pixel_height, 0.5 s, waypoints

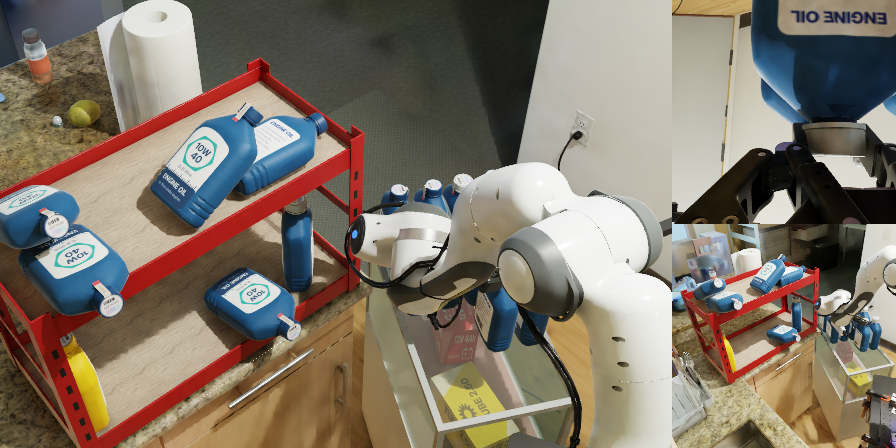R 326 1241 1082, 85 49 20, -24 2 97, 41. Camera 1315, 0 72 70, 100 0 0

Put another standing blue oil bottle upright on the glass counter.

R507270073501499500460
